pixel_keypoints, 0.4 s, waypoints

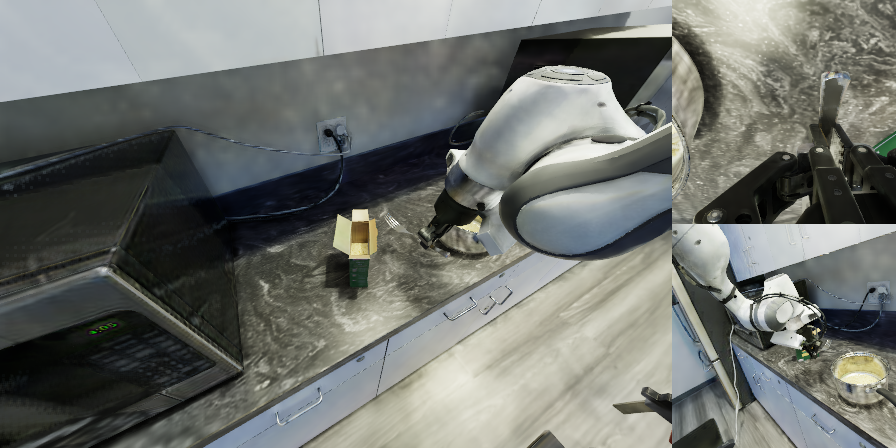R 216 43 500, -7 59 81, -82 43 -39, 11. Camera 484, -8 -74 -67

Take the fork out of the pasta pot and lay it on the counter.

R609514572588549558582554568
